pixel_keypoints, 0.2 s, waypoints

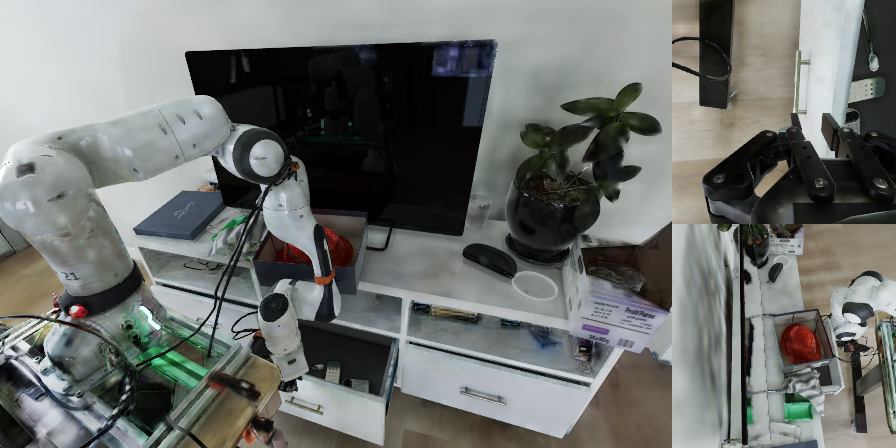R -115 459 949, 7 79 61, 32 -60 74, 28. Camera 1190, -7 -84 -55

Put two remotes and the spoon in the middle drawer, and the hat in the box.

R455721518457769508465742516
